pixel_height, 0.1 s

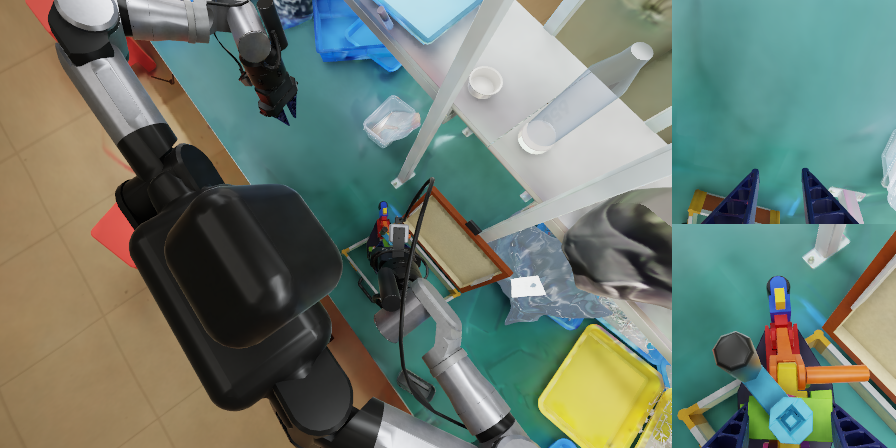R 145 837 143, 3 77 63, 100 -2 -2, 47. L -134 805 495, 14 99 -10, 58 0 82, 28. Camera 1044, 0 97 23, 100 0 0

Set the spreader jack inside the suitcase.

R394248205499500501455 L290119240500500500501
